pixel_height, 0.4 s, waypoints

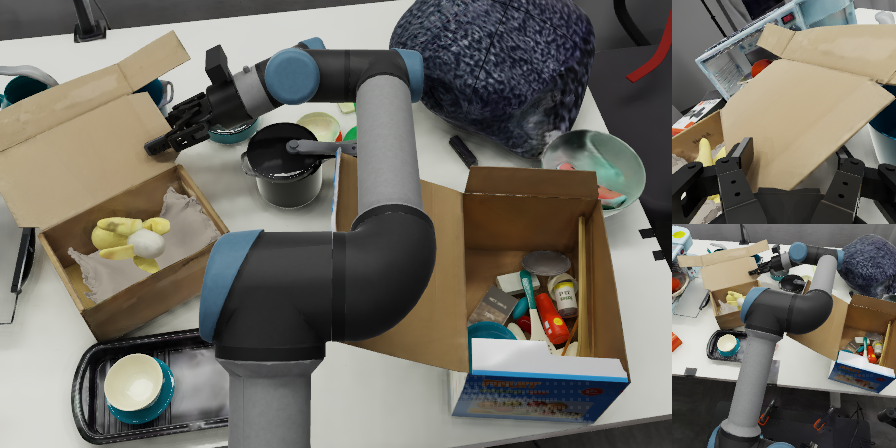R -286 934 767, -91 30 -28, -13 42 90, 63. Camera 1052, 0 84 54, 100 0 0

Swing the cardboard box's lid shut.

R155131140544484518501
